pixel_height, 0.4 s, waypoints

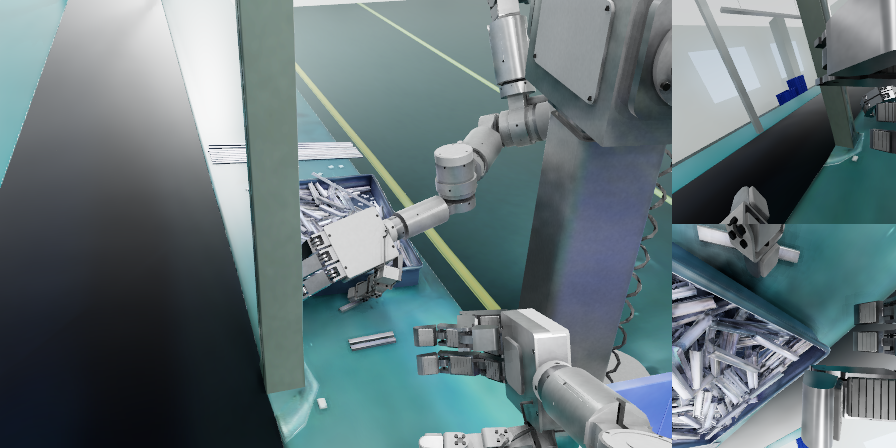R -19 667 949, -34 87 35, 94 29 17, 95, tips -59 -41 149, -89 -150 147, -65 -169 144, -5 -90 64. L 100 502 524, -94 33 -8, -9 -1 100, 128, tips -61 47 147, -94 190 126, -73 218 119, -11 105 32. Camera 710, 0 49 87, 100 0 0

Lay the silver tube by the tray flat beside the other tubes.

R325291042500500500503t501499500i500500500m500500500r500500499 L429390208500500500501t500500500m500500500
